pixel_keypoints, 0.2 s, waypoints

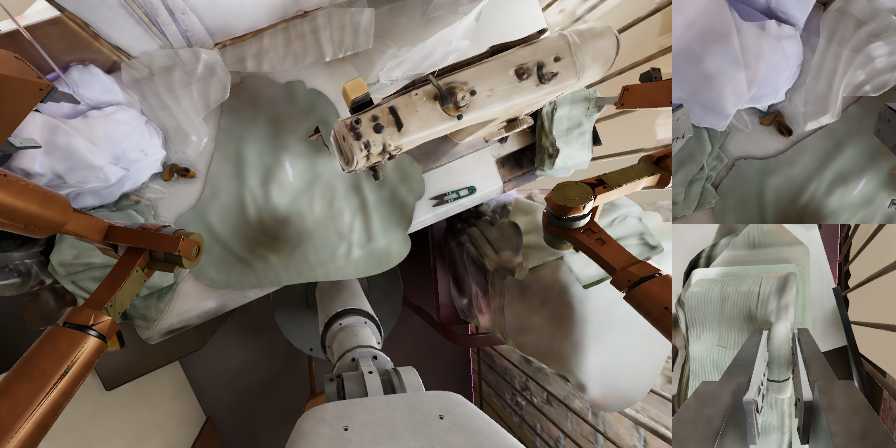R 608 -276 613, -28 -32 91, 96 -10 26, 8. L -418 -149 396, -10 -28 95, 74 -66 -12, 84. Camera 680, 8 4 -100

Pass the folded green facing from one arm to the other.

R848311483770317486775318483 L124333500
